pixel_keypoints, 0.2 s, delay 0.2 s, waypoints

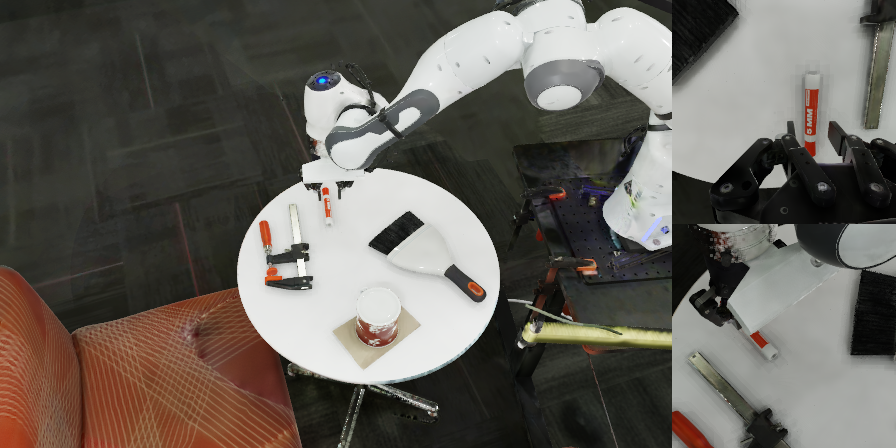R -16 -71 1508, 3 63 78, -100 7 -2, 44. Camera 1173, -1 -64 -77

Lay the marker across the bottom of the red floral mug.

R492415514506464513479468512
